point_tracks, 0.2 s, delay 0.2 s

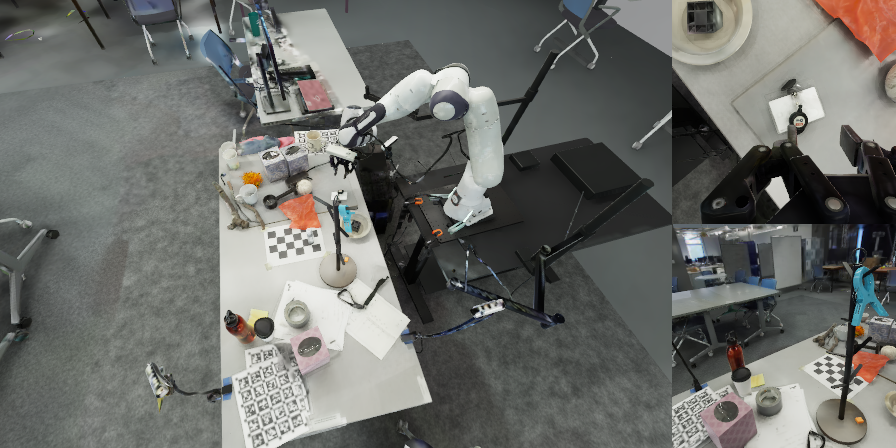R 23 -245 1544, -15 74 65, -91 -36 20, 46. Camera 1298, 0 -55 -83
0: (344.7, 153.6, 1.466)
1: (346.6, 177.2, 1.538)
2: (334.6, 172.8, 1.551)

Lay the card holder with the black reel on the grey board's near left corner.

0: (345.4, 154.1, 1.466)
1: (348.1, 177.5, 1.538)
2: (336.1, 173.4, 1.553)
